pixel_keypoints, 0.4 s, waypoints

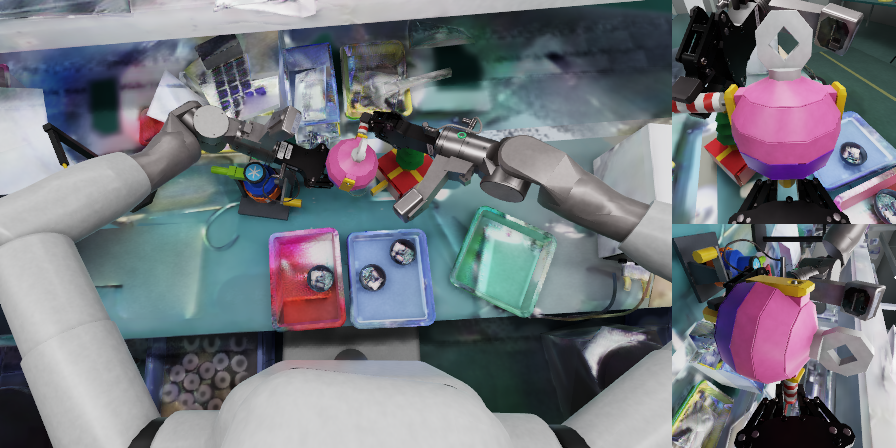R 58 -185 660, -82 -40 42, -30 -32 -90, 16. L 12 -96 730, 91 33 25, -26 93 -25, 20. Camera 855, -4 -27 -96

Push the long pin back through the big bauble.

R591383498532359488529349510 L450396500505435503508423497
